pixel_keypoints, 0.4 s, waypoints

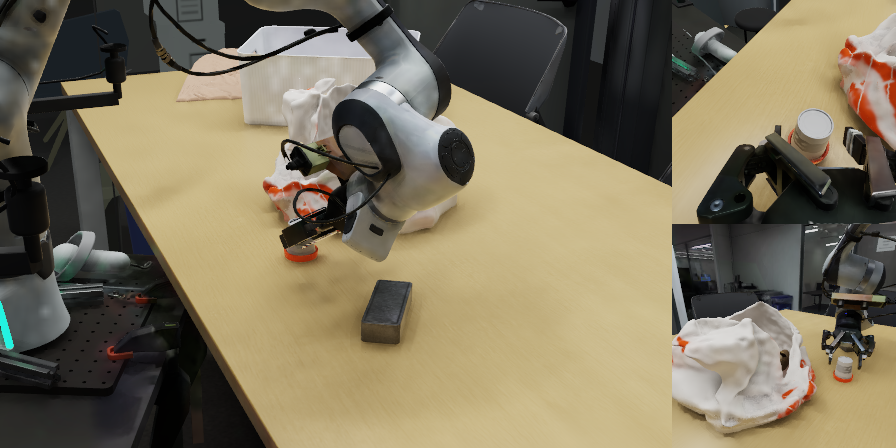R -48 14 1338, -57 28 77, 72 -29 63, 71. Camera 591, 0 -92 -40

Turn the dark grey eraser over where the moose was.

R534429446461481452512456453
